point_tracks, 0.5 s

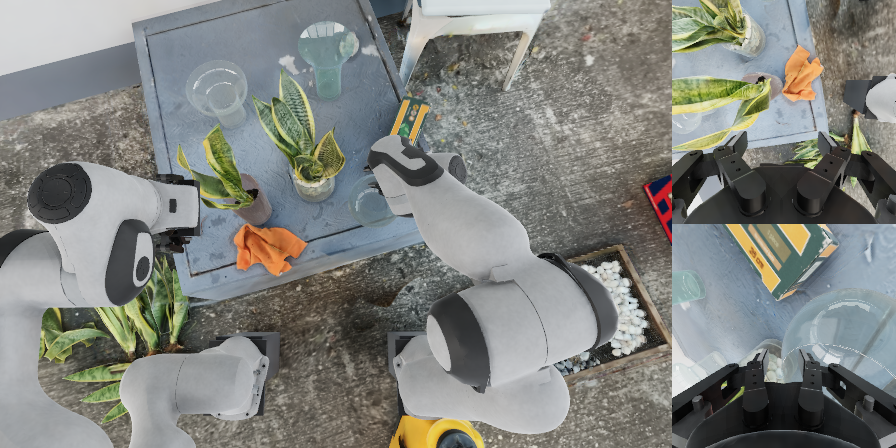R 104 -139 1022, -47 -9 88, 34 90 27, 38. L -303 -16 707, 0 6 100, 2 100 -6, 85. Camera 1394, -2 -26 -97
0: (397.0, 175.1, 0.916)
1: (368.3, 167.3, 1.014)
2: (374.5, 185.8, 1.030)
10: (156.4, 210.7, 0.587)
11: (186.5, 242.2, 0.704)
12: (186.6, 190.6, 0.710)

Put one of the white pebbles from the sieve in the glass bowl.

0: (435.7, 187.6, 0.817)
1: (404.0, 180.2, 0.924)
2: (410.1, 200.8, 0.933)
